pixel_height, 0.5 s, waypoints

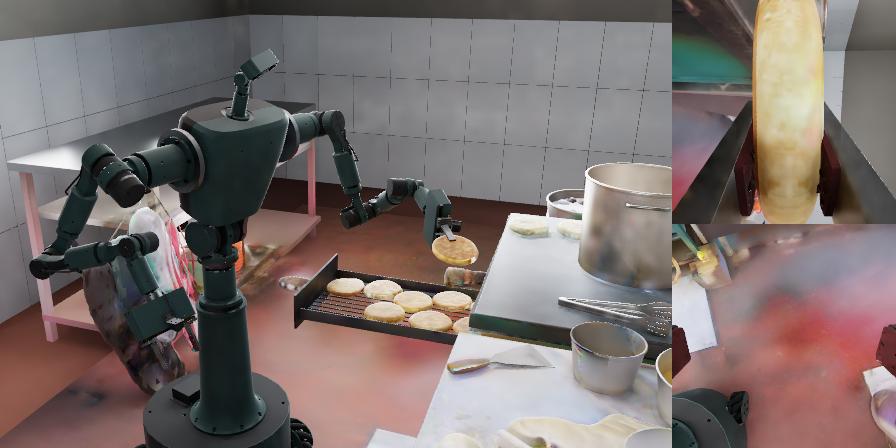R -363 828 1377, 44 84 -33, -61 1 -79, 86. L 302 656 1656, 21 24 -95, 3 -97 -24, 17. Base. Head 20 54. Camera 950, 0 34 94, 100 0 0

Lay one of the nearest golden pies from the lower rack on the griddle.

R181354122500500500500 L496246290515470506493 E499500
